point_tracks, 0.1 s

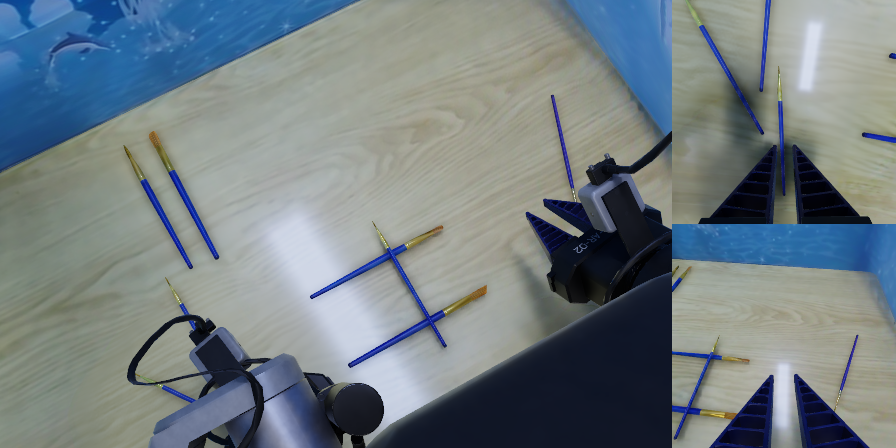R 214 -13 804, -49 -45 74, 80 -57 18, 23. L -55 207 811, -11 15 98, 76 -63 18, 18. Camera 874, 0 -30 -95
0: (631.4, 268.6, 0.715)
1: (526.2, 223.0, 0.800)
2: (557.0, 199.7, 0.808)
10: (288.7, 434.4, 0.694)
11: (297.2, 409.2, 0.815)
12: (269.6, 433.5, 0.808)

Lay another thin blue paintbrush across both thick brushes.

0: (631.3, 268.7, 0.715)
1: (526.4, 222.9, 0.800)
2: (556.7, 200.0, 0.808)
10: (288.7, 436.7, 0.695)
11: (296.3, 412.7, 0.816)
12: (268.5, 437.7, 0.809)
